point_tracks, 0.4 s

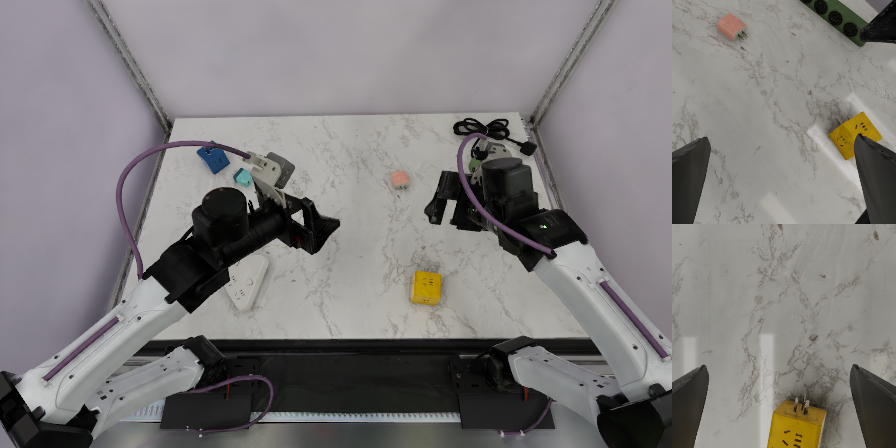R 232 -29 753, -18 -32 93, 97 10 23, 86. L -37 -22 668, 71 -47 52, 70 41 -58, 86. Camera 855, -3 -50 -87
0: (481.7, 229.8, 0.642)
1: (425.7, 207.1, 0.741)
2: (472.4, 212.9, 0.765)
10: (261.9, 245.1, 0.605)
11: (336.4, 223.8, 0.637)
12: (297.0, 200.7, 0.699)

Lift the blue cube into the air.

0: (499.8, 206.2, 0.663)
1: (442.1, 196.3, 0.769)
2: (488.2, 198.2, 0.788)
10: (255.4, 235.3, 0.635)
11: (321.1, 207.6, 0.683)
12: (278.6, 193.5, 0.736)
